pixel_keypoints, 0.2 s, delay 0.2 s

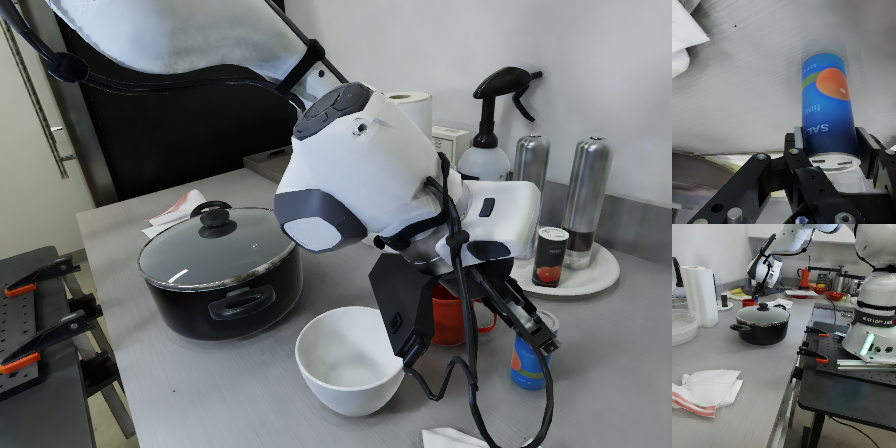R 226 120 438, 68 63 37, -10 -42 90, 41. Camera 396, -9 -89 -44

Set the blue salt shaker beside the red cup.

R634569499698671539688654456
